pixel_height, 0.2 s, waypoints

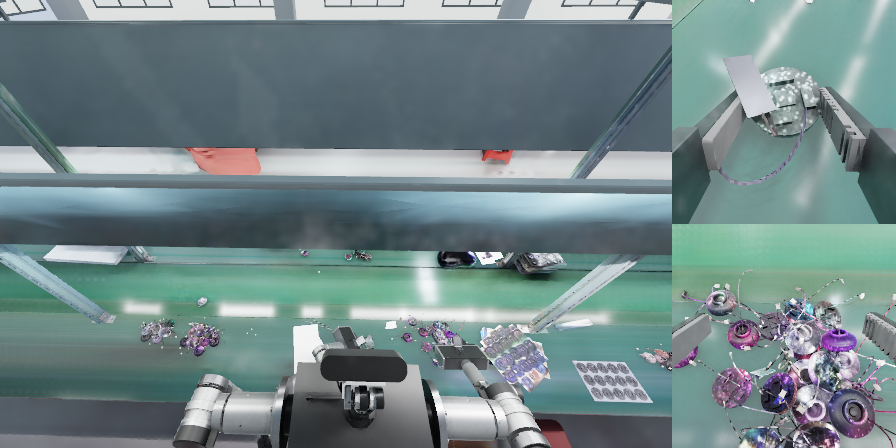R 452 1083 404, 2 62 79, 100 -1 -1, 92. L 141 1184 407, 67 67 31, 42 1 -91, 40. Camera 1202, 0 72 70, 100 0 0

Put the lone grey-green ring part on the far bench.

L369343029500500500488
